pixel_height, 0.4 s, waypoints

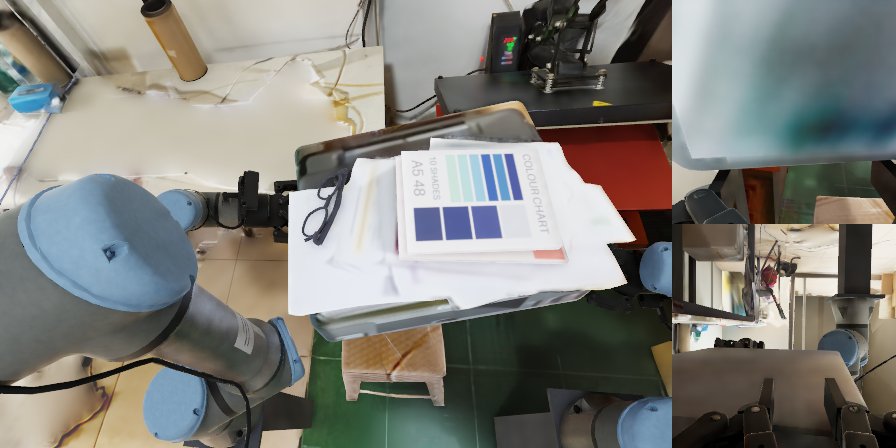R 305 673 232, -98 20 5, -5 3 -100, 36. L -134 678 409, 96 27 7, 7 -1 -100, 86. Camera 936, -13 87 48, 99 15 0

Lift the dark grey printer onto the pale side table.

R560272270501501499499 L320208264501500500501
